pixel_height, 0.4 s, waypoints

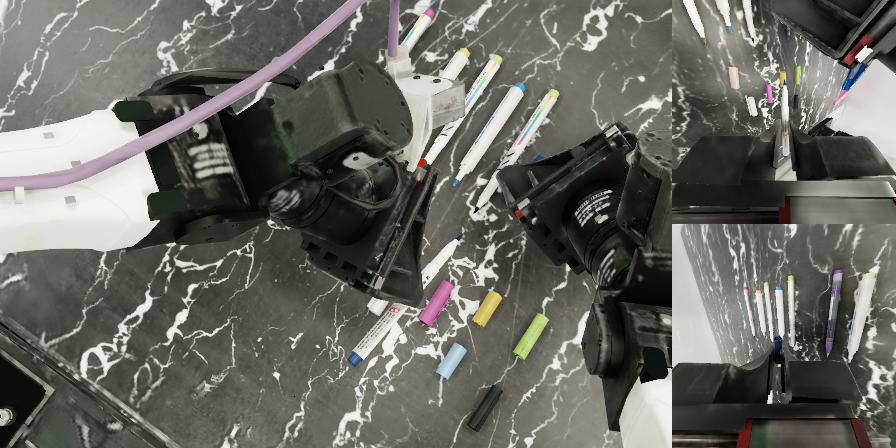R 143 692 176, -12 70 71, 63 60 -49, 10. L 45 666 87, 65 75 -13, 64 -63 -44, 9. Camera 760, -2 98 19, 100 2 0

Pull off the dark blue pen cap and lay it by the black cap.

R493340076469492469490 L489169084539491531491
